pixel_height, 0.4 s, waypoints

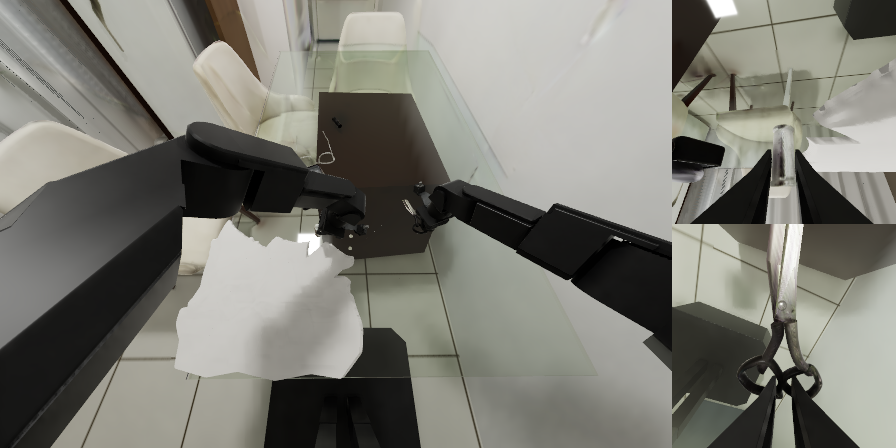R 291 592 338, 0 100 1, 92 0 39, 13. L -48 572 316, -54 84 7, -12 0 -99, 20. Base. Camera 609, 0 86 51, 100 0 0

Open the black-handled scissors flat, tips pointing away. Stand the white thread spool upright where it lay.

R426226016500500500539 L321230034500500499530 B500500500
